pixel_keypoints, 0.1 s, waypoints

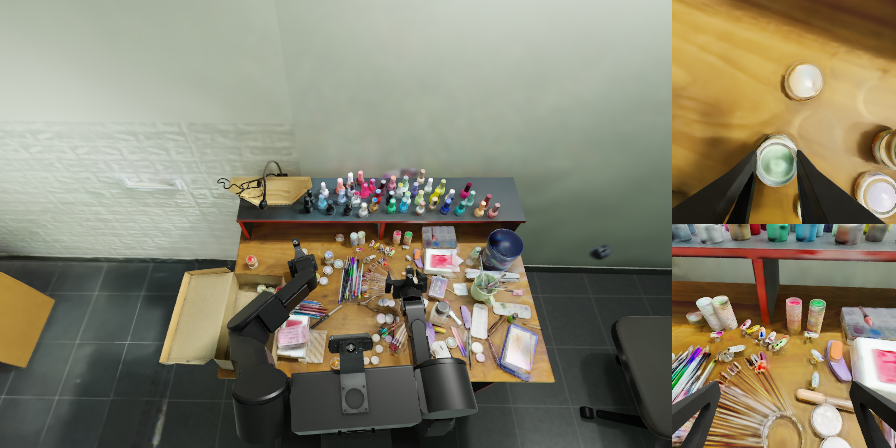R 243 180 1385, -6 -60 80, 100 -7 3, 99. L -135 162 1495, -14 8 99, 95 -28 16, 30. Camera 1403, -2 -52 -85

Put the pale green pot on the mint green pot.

L466561494474556496455564493
